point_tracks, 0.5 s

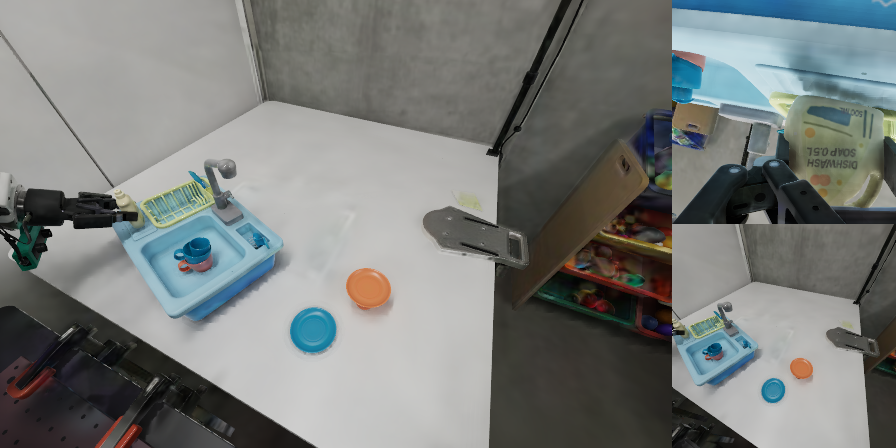R -481 -30 624, 76 2 65, -58 -44 68, 60. Camera 568, 2 -71 -71
0: (59.6, 208.3, 0.545)
1: (133.6, 218.4, 0.596)
2: (131.9, 204.5, 0.651)

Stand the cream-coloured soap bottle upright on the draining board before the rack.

0: (62.9, 212.3, 0.551)
1: (135.4, 218.3, 0.616)
2: (134.4, 211.4, 0.643)
